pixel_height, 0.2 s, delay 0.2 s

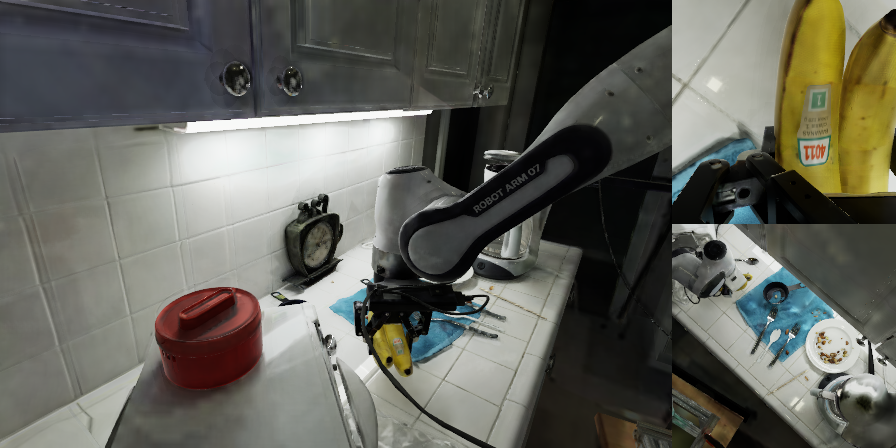R 109 458 568, 0 100 0, -100 0 -5, 65. Camera 506, 1 34 94, 100 -2 0

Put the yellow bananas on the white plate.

R403331064500499500499
